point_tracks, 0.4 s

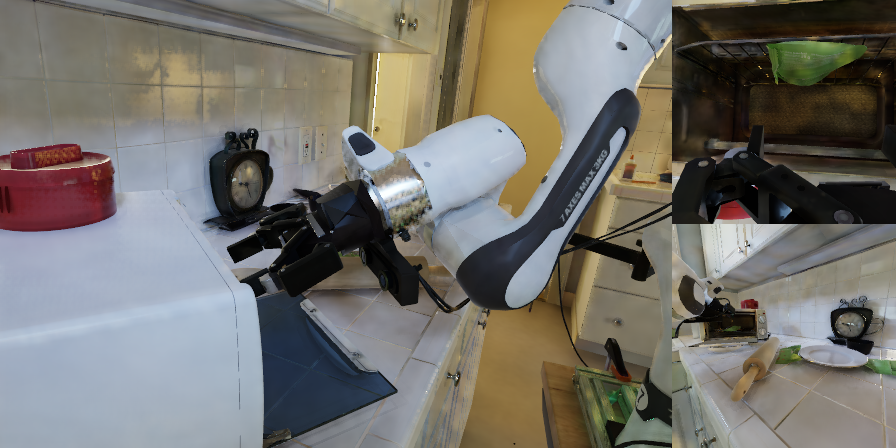R -110 53 454, -89 44 -12, 29 35 -89, 87. Camera 352, 6 -95 -30
0: (333.6, 224.7, 0.469)
1: (228.9, 253.4, 0.502)
2: (236.5, 299.5, 0.407)

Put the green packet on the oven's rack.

0: (338.2, 221.9, 0.471)
1: (234.1, 252.1, 0.504)
2: (243.0, 297.0, 0.408)
